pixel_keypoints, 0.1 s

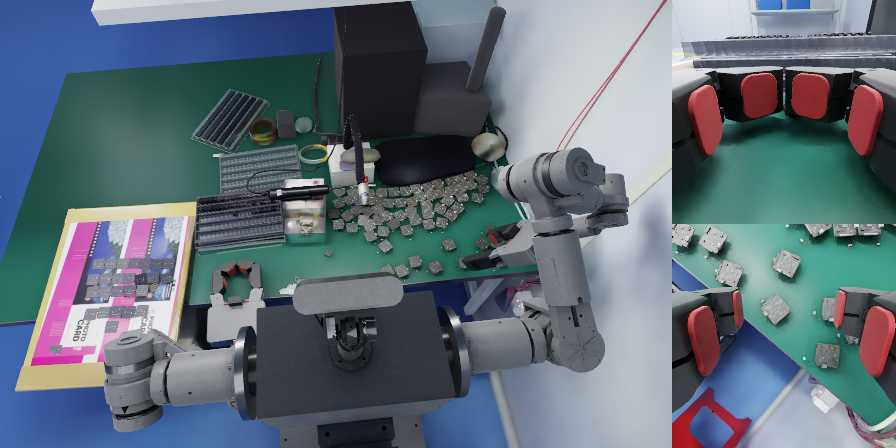R 459 82 1294, -28 19 94, 71 -62 34, 106. L -333 118 1386, -13 -82 55, 99 -9 10, 1. Camera 1284, -2 -50 -87

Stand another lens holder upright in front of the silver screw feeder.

R669530500633556501654521499 L402599497404551497400551498
